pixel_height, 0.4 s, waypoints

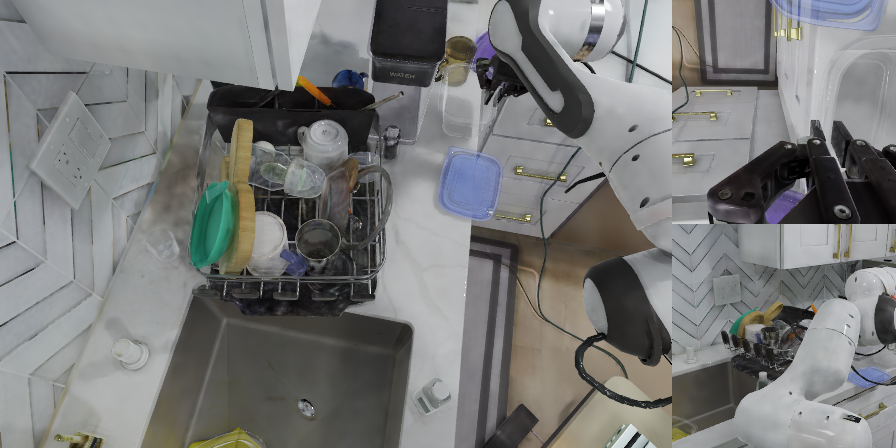R 323 736 655, -10 99 4, -97 -11 20, 14. Camera 814, 0 89 45, 100 -1 0

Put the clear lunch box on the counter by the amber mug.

R487104063499499506486
